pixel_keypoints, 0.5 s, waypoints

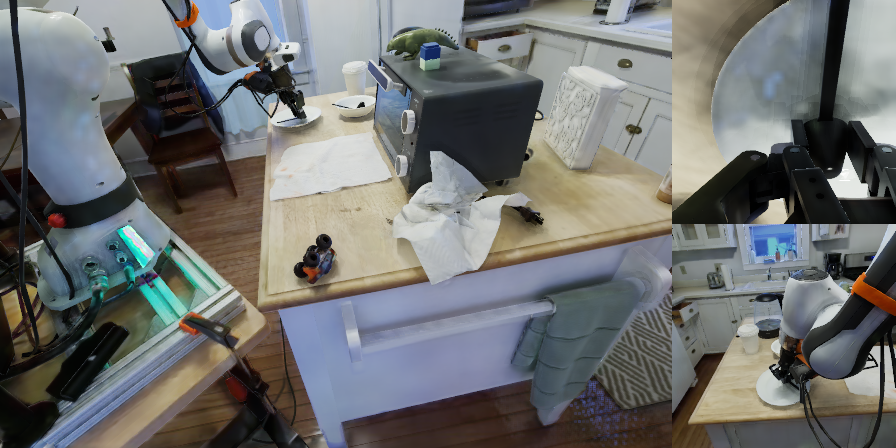R -123 -364 1075, 34 60 73, -64 -42 64, 31. Camera 390, -11 -78 -61

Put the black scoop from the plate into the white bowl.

R465240461480299472477299452
